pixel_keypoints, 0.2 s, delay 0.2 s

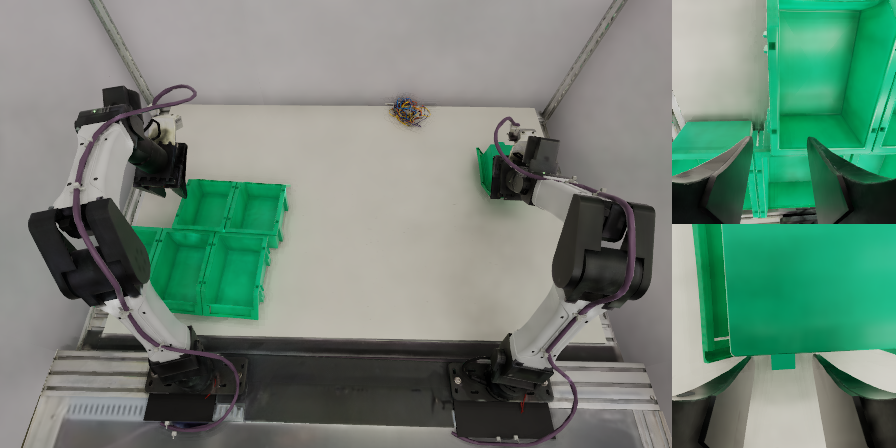R 419 -88 967, 12 -24 96, 99 3 -11, 51. L -358 -75 858, 8 19 98, 100 4 -8, 46. Camera 851, -1 -49 -87

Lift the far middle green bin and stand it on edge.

R705435380662419390696420397 L310422501352449501327448501
